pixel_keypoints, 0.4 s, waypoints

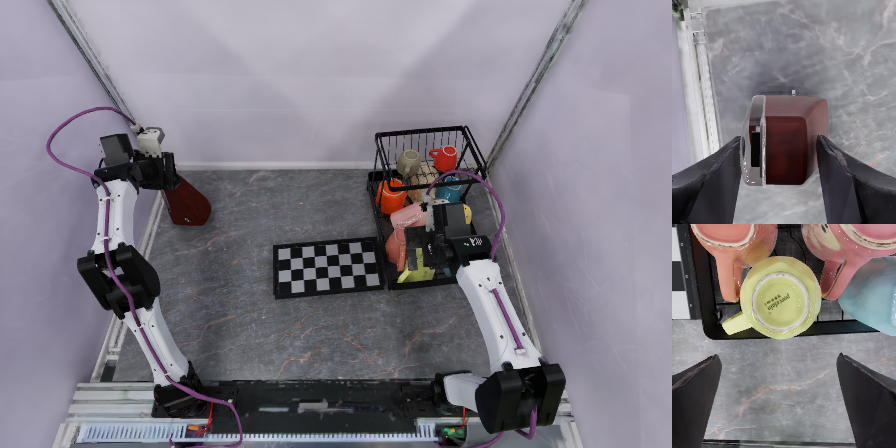R 235 87 890, -1 1 100, 99 -11 2, 87. L -482 -128 1019, 9 -27 96, 99 9 -6, 53. Camera 981, 0 -53 -85

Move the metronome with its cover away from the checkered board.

R608559500572555500614548500 L309447507344437507325435505
